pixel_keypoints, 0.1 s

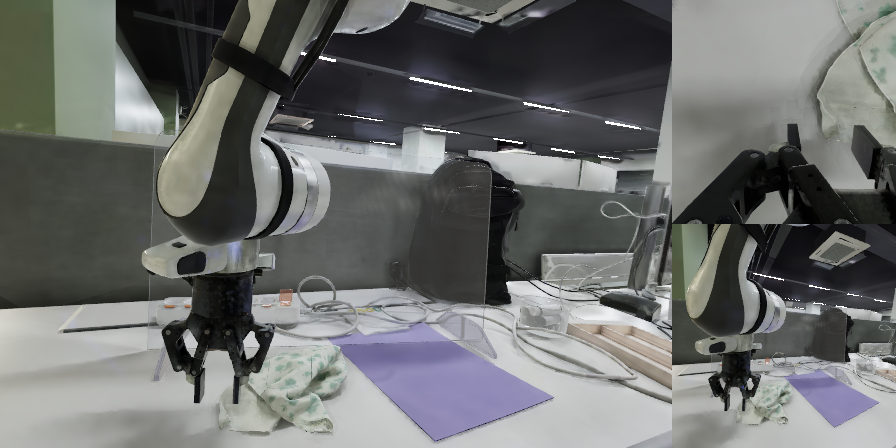R -155 222 436, -7 99 9, 99 6 9, 45. Camera 311, 7 -99 -9

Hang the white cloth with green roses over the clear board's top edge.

R385630502354761502408761503
